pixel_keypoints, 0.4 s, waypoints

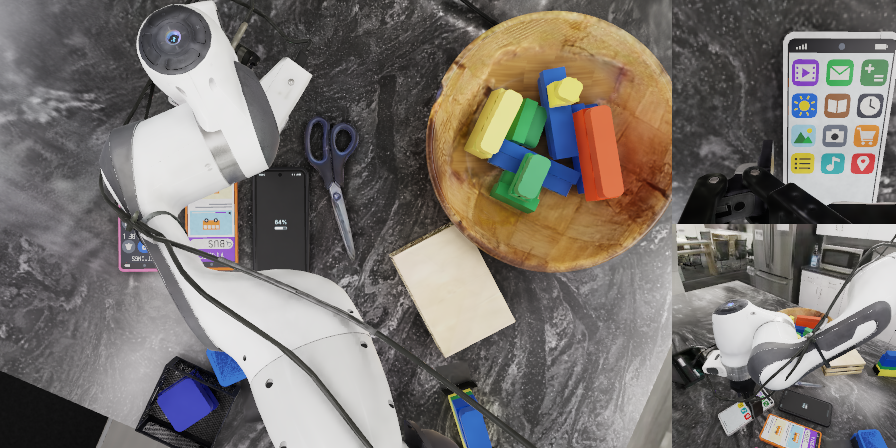R -154 -169 948, -1 0 100, -52 85 0, 88. Camera 972, 0 1 -100

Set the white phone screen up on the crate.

R379307520414282517373378518
